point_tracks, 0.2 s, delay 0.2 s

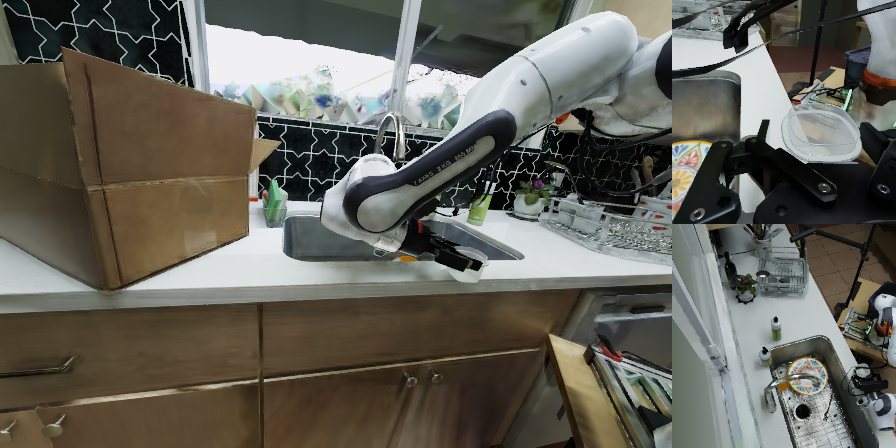R 298 73 519, 95 31 9, -2 32 -95, 88. Camera 510, 10 -94 -33
0: (419.7, 240.1, 0.508)
1: (457.0, 246.7, 0.570)
2: (482.7, 268.6, 0.468)

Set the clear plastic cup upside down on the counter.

0: (424.2, 241.8, 0.503)
1: (462.7, 251.6, 0.557)
2: (484.7, 271.6, 0.469)
